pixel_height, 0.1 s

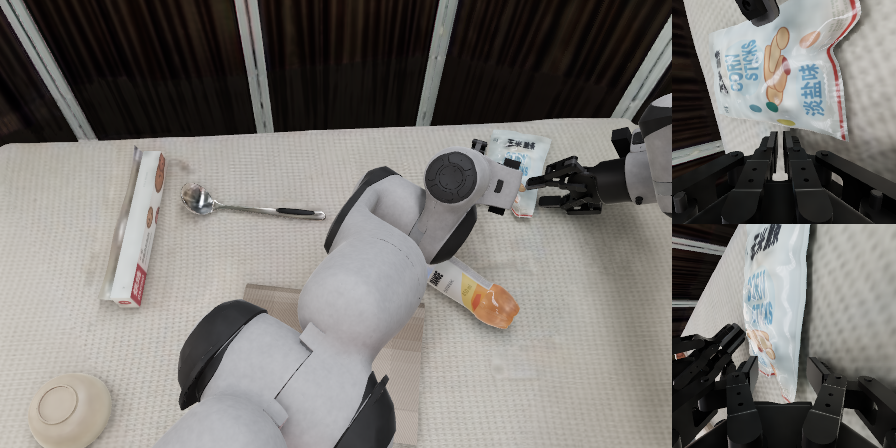R 379 846 572, -72 64 26, 60 77 -22, 46. L 261 853 620, 33 76 57, -26 65 -71, 7. Camera 878, 0 86 51, 100 0 0

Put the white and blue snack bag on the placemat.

R541193032500500500501 L482177024500499501500
